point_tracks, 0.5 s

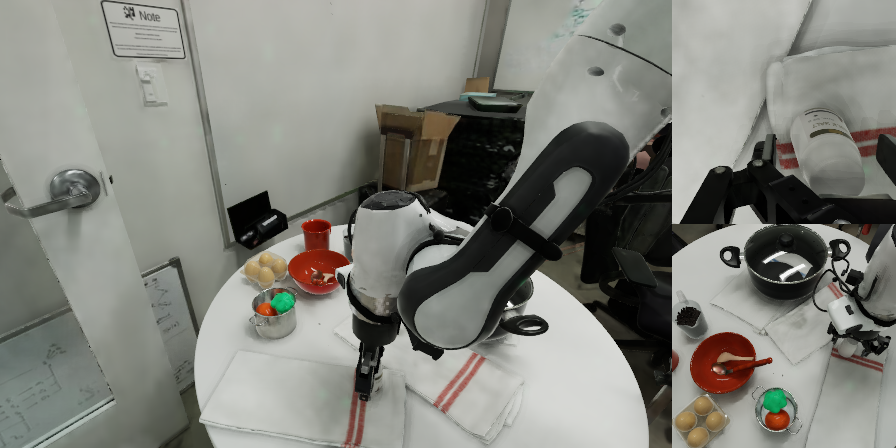R 58 270 572, -1 89 45, -31 43 -85, 72. Camera 533, 1 -89 -46
0: (373.5, 326.6, 0.517)
1: (374.7, 357.5, 0.610)
2: (363.1, 401.0, 0.533)

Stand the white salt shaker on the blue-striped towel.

0: (374.6, 326.5, 0.516)
1: (373.1, 367.0, 0.590)
2: (367.2, 389.4, 0.550)
